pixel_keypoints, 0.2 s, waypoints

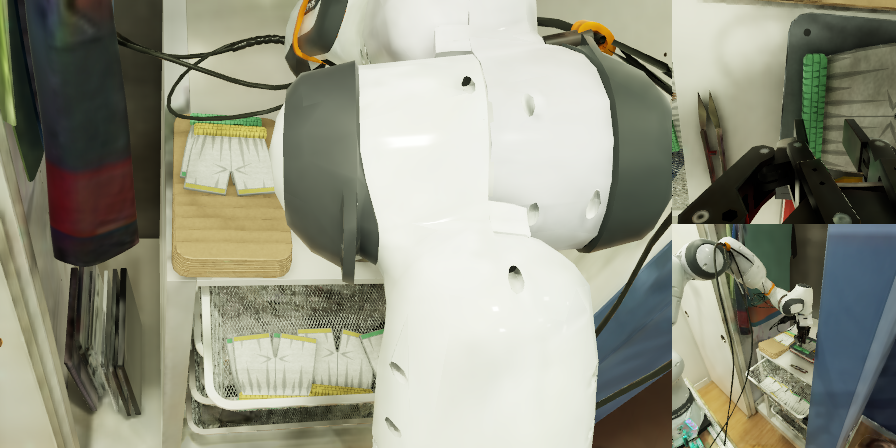R 34 -92 1055, -22 55 81, -17 -84 52, 33. Camera 885, 20 -55 -81

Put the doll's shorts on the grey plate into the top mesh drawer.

R548319493530427494523386492
